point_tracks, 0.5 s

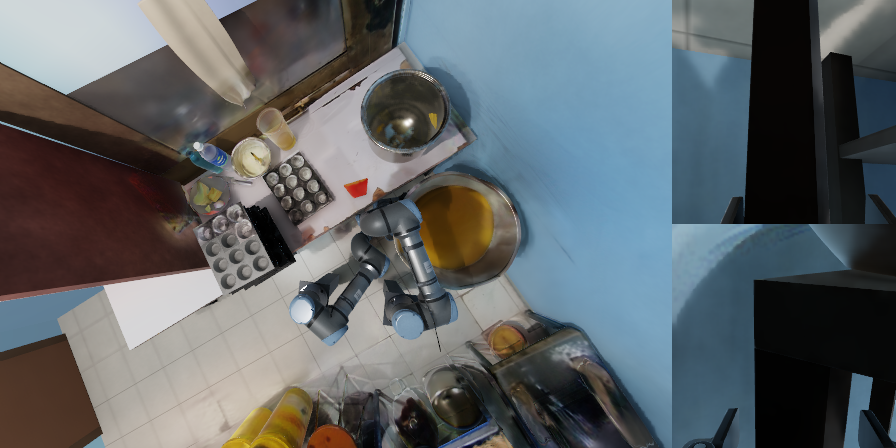R 554 -153 1497, 99 -14 0, 13 98 -11, 72. L 564 -151 1648, 63 -65 42, -76 -63 16, 72. Camera 1956, -13 -8 -99
0: (406.3, 201.8, 1.497)
1: (424.2, 192.0, 1.502)
2: (426.8, 206.5, 1.491)
10: (409.9, 213.0, 1.598)
11: (413.3, 197.7, 1.656)
12: (424.2, 206.0, 1.641)

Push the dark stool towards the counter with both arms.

0: (406.2, 201.8, 1.496)
1: (423.9, 190.8, 1.502)
2: (426.9, 207.7, 1.490)
10: (410.0, 213.1, 1.597)
11: (412.5, 197.1, 1.656)
12: (425.4, 206.9, 1.638)
